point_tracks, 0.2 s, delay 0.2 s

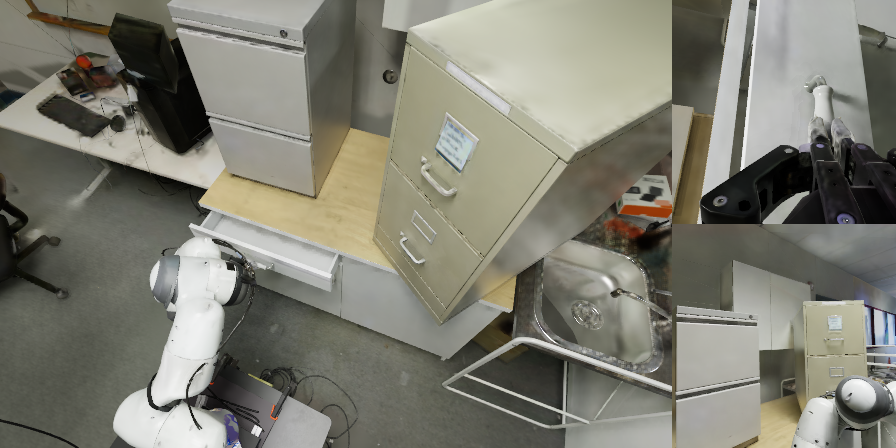R -319 161 1335, 88 -22 42, -11 76 64, 12. Camera 1113, 0 -56 -83
0: (221.7, 274.7, 1.284)
1: (253.2, 262.9, 1.325)
2: (253.5, 268.6, 1.345)

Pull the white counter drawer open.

0: (206.7, 296.7, 1.234)
1: (240.0, 284.8, 1.281)
2: (240.2, 288.4, 1.294)
